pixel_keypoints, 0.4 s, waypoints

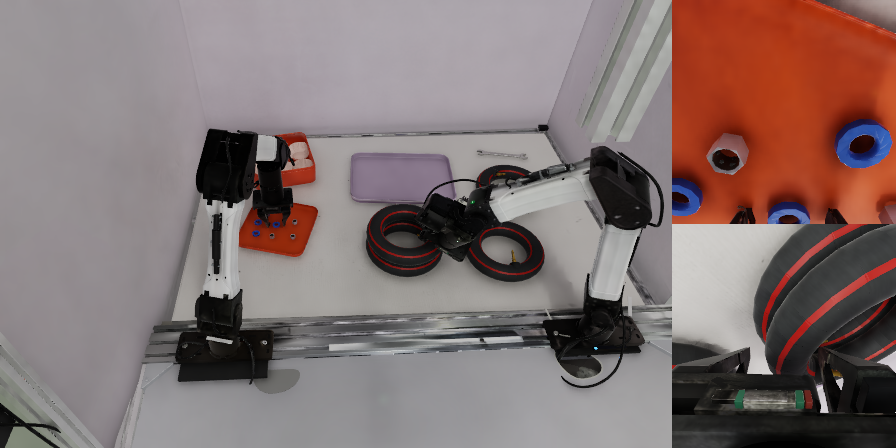R 250 43 1184, -8 17 98, -87 -50 2, 66. L -161 -6 1309, 0 72 70, 99 -7 8, 33. Camera 939, 0 -71 -71

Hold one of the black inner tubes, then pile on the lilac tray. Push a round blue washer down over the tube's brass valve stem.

R617515500616538500587514500 L437446500449496500432498500
